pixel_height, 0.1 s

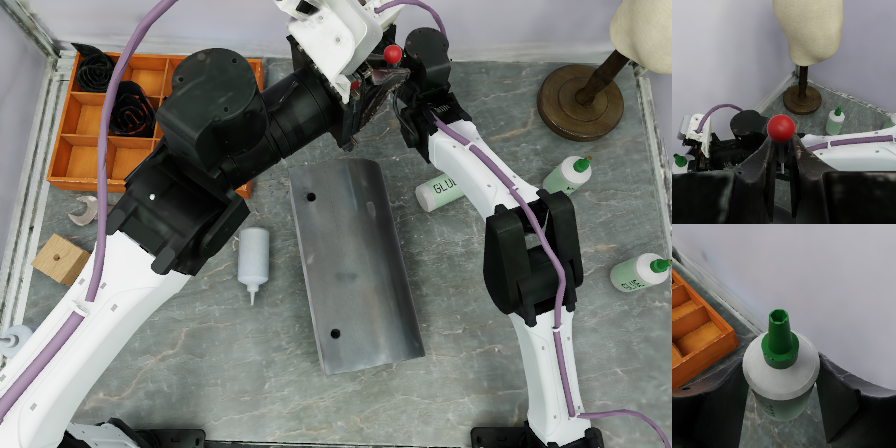R 3 700 536, -68 4 73, 73 -1 69, 50. L 55 424 286, 81 0 58, 58 3 -81, 9. Camera 866, 0 96 29, 100 0 0

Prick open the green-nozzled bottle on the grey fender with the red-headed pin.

R335051110494502498458 L393069442500500500491
